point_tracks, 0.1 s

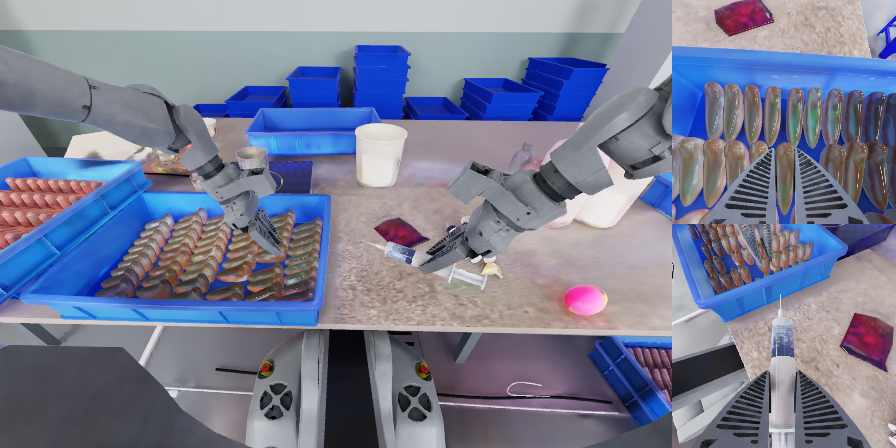R 188 75 547, -43 53 73, 51 -53 68, 32. L -152 58 700, 42 70 57, 5 61 -79, 23. Base. Camera 532, 0 -79 -62
0: (477.3, 230.7, 0.459)
1: (425.4, 269.4, 0.529)
2: (432.4, 253.4, 0.565)
10: (249.1, 212.7, 0.631)
11: (276.1, 252.3, 0.683)
12: (278.1, 241.0, 0.717)
base: (0.000, 0.000, 0.000)

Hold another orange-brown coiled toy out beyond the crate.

0: (477.3, 230.8, 0.459)
1: (427.6, 264.4, 0.540)
2: (430.3, 258.2, 0.554)
10: (246.0, 201.5, 0.612)
11: (274.4, 240.1, 0.673)
12: (275.5, 234.9, 0.689)
